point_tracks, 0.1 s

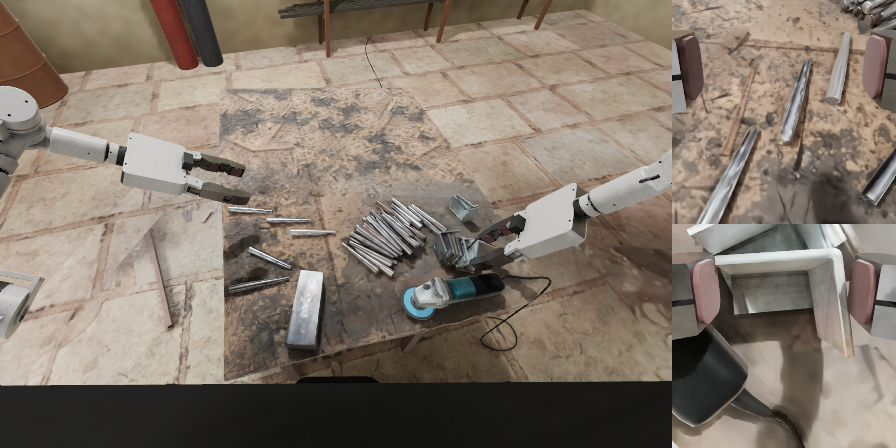R 424 79 853, -32 39 86, 52 -69 50, 83. L -271 -116 847, 78 14 61, 29 78 -56, 102. Base. Camera 812, 0 -59 -81
0: (515.3, 236.7, 0.750)
1: (475.6, 264.5, 0.828)
2: (485.1, 238.4, 0.879)
10: (199.0, 174.2, 0.774)
11: (245.5, 199.6, 0.813)
12: (240.8, 170.2, 0.881)
base: (0.000, 0.000, 0.000)

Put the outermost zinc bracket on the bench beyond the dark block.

0: (515.2, 237.0, 0.750)
1: (476.3, 262.9, 0.832)
2: (484.4, 240.4, 0.876)
10: (199.0, 174.2, 0.774)
11: (245.4, 199.7, 0.813)
12: (240.7, 170.1, 0.881)
